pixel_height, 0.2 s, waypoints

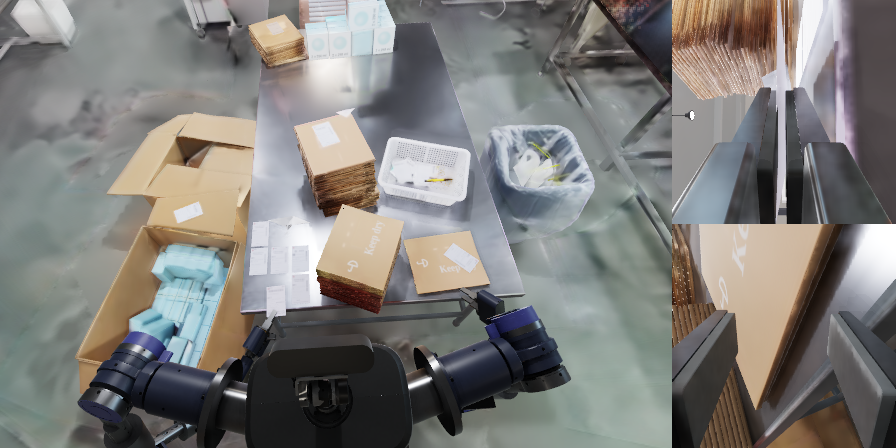R 482 1386 503, -51 49 71, 28 87 -40, 37. L -282 1407 436, 43 0 90, 0 100 0, 2. Camera 1433, -2 86 52, 100 2 0

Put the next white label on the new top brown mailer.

R465294047500500500499 L274314027500500501498
